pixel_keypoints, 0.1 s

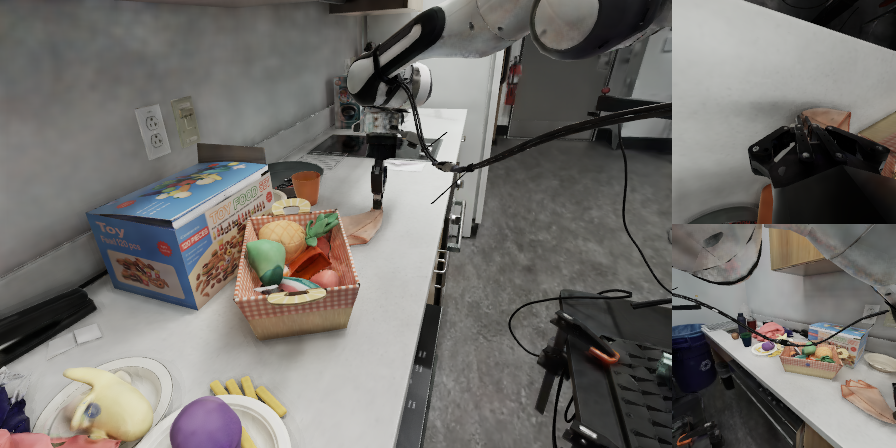R 104 -50 917, -4 98 19, -22 18 -96, 9. Camera 420, -5 -89 -46

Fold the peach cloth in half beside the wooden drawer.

R559390444559463459559467469
